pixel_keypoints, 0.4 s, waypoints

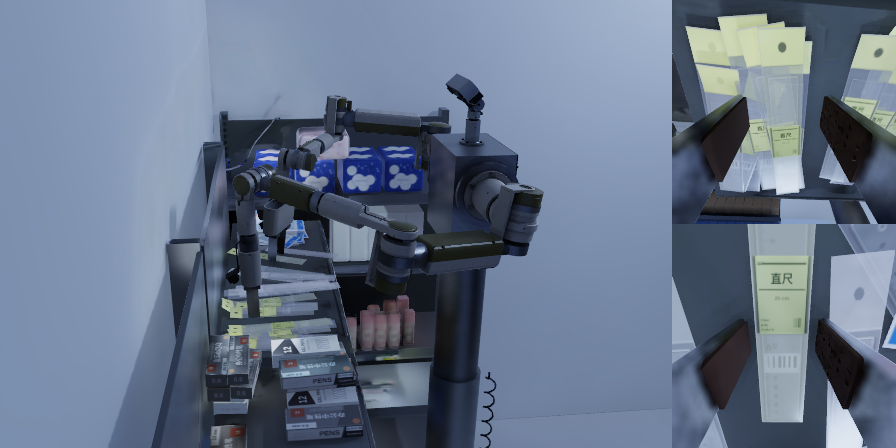R -180 86 2021, -10 92 37, 33 -32 89, 48. L -195 193 1583, 3 94 34, -16 -34 93, 54. Camera 793, 0 -94 -34

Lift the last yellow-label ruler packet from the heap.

R444489501437550503444540499 L415554501418614501420635501
